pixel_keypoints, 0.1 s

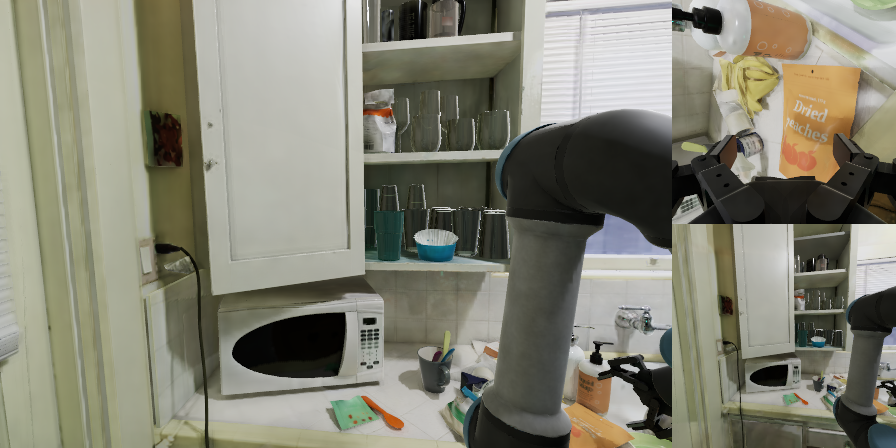R 593 372 737, -30 57 77, 28 82 -50, 85. Camera 577, -2 -99 -11

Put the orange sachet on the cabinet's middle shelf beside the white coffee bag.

R844769501768745501803825502
